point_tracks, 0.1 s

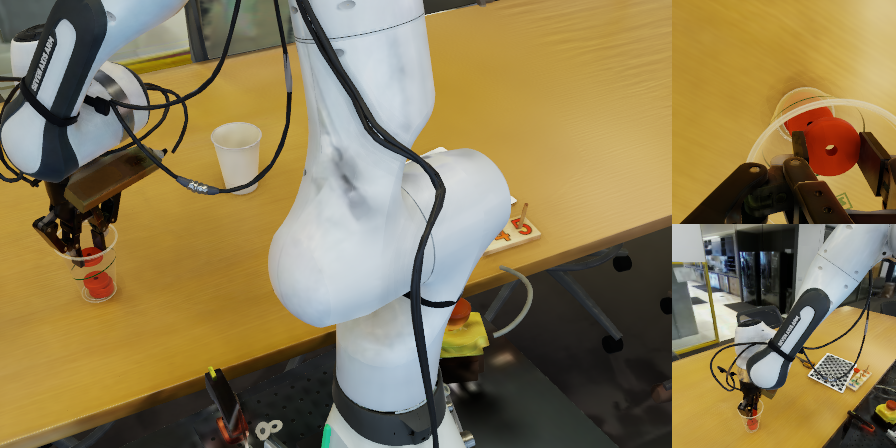R -365 41 1145, -2 80 60, -59 48 -65, 37. Camera 832, -1 -78 -62
0: (73.7, 184.6, 1.072)
1: (104.1, 242.2, 1.163)
2: (73.4, 261.6, 1.126)

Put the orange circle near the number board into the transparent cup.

0: (70.9, 183.8, 1.076)
1: (95.4, 245.3, 1.158)
2: (81.9, 254.2, 1.142)
